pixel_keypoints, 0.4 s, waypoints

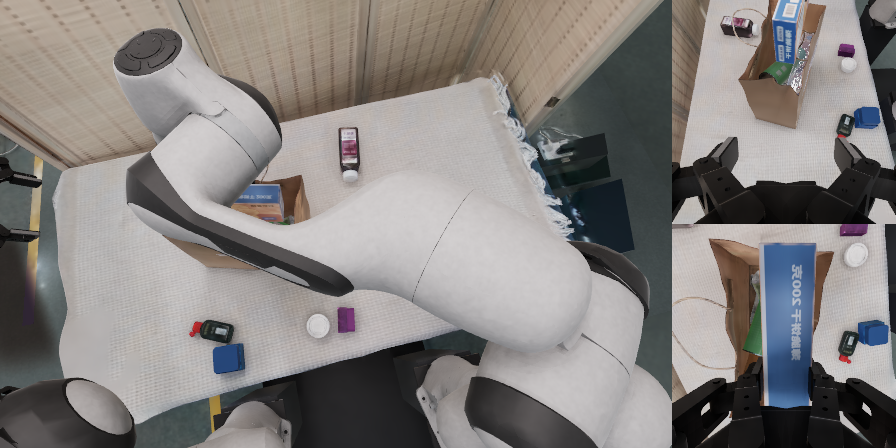R -201 -53 672, -5 36 93, 2 93 -36, 34. L -488 -25 605, 56 14 82, 21 93 -31, 85. Camera 1008, 0 -31 -95

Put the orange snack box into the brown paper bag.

R366390480391422484387460490 L116454500200523500202434500
